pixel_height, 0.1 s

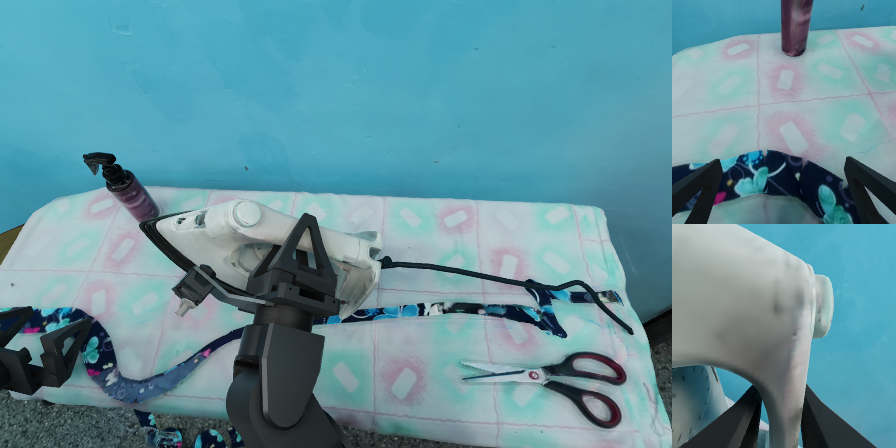R -63 362 220, 15 -11 98, 60 -78 -18, 26. L -430 513 178, 18 55 82, 98 -2 -21, 94. Camera 560, -6 85 53, 100 7 0

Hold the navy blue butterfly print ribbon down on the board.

R339213214508510519474 L032309081506500501506
